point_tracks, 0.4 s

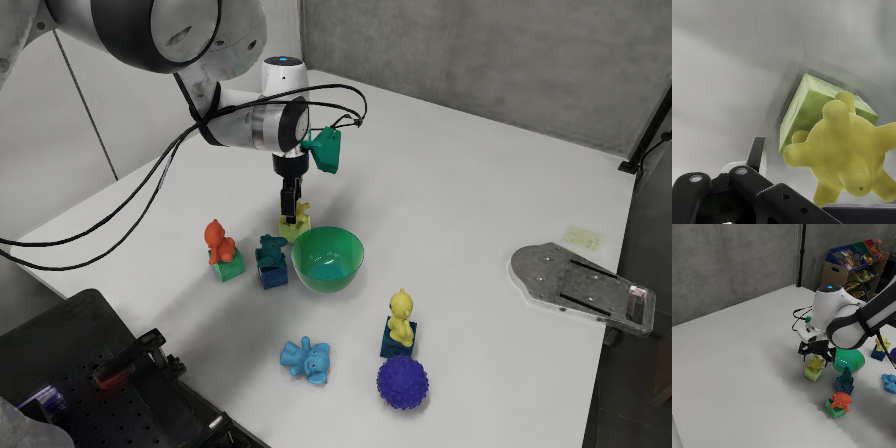R -95 -32 975, -1 74 67, -7 67 -74, 87. Camera 718, 1 -74 -68
0: (291.3, 166.1, 0.894)
1: (297.5, 195.2, 1.014)
2: (290.9, 225.9, 0.935)

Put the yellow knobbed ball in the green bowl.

0: (291.2, 166.1, 0.893)
1: (297.4, 195.2, 1.013)
2: (290.3, 225.9, 0.934)
